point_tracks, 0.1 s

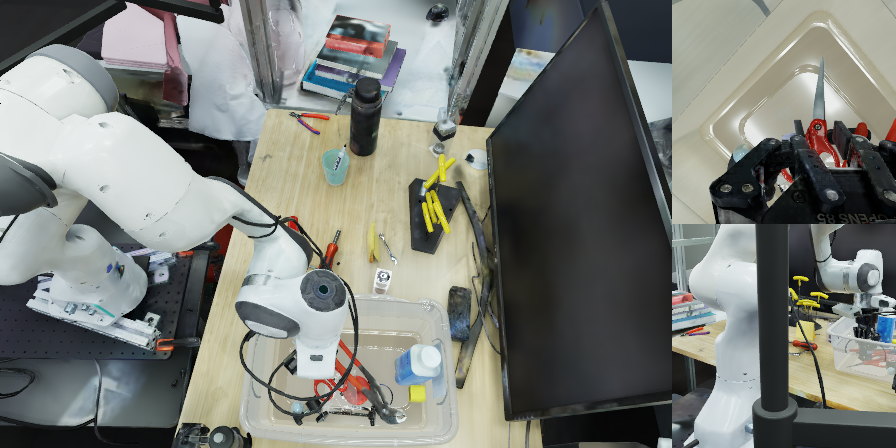R -51 293 914, -11 57 82, 72 -52 46, 35. Camera 977, 0 -50 -86
0: (316.1, 340.6, 0.816)
1: (302.5, 368.3, 0.901)
2: (321.5, 351.3, 0.926)

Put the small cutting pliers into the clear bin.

0: (316.0, 341.4, 0.811)
1: (303.2, 370.0, 0.896)
2: (322.4, 353.1, 0.920)
